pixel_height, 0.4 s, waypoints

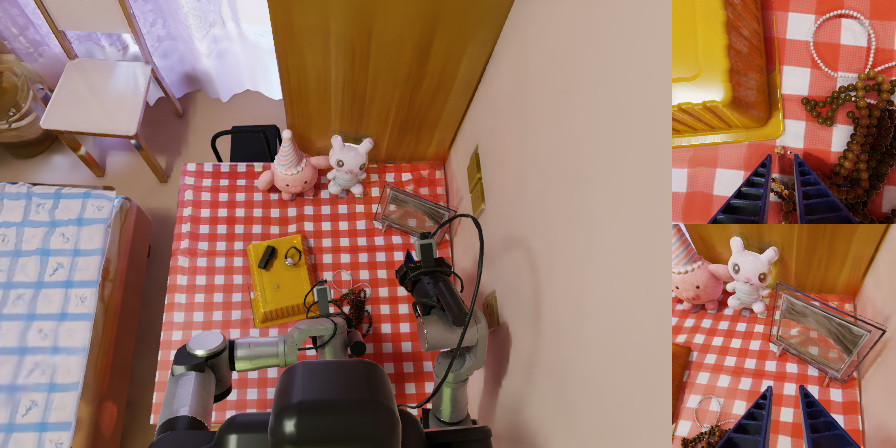R 181 1084 375, -15 57 81, 98 -1 18, 24. L -31 1309 258, -6 89 45, 99 0 15, 21. Camera 1334, -1 93 38, 100 1 0

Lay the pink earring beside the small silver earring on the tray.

R414251250500500500499 L328318009500500500499
